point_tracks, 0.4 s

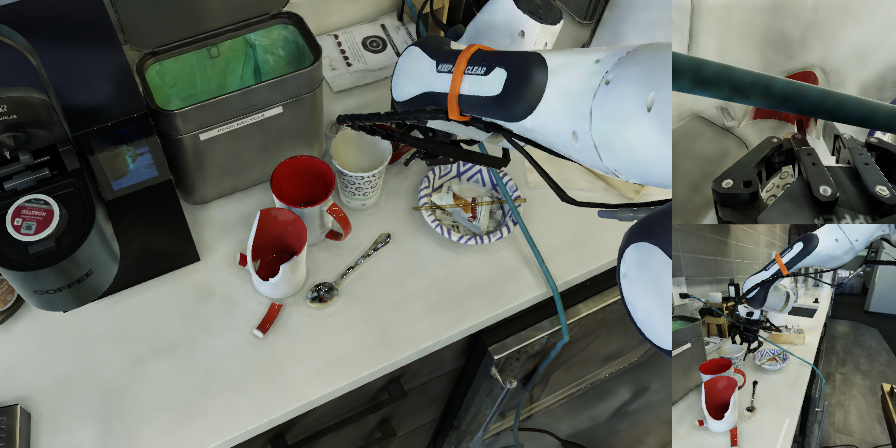R 106 -111 1047, -34 39 86, 67 74 -7, 26. Camera 869, 0 -52 -85
0: (441.8, 110.4, 0.944)
1: (395.0, 141.2, 1.048)
2: (415.1, 162.8, 1.045)

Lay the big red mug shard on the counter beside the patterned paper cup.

0: (457.4, 88.4, 0.900)
1: (406.8, 123.3, 1.004)
2: (428.3, 146.1, 1.001)
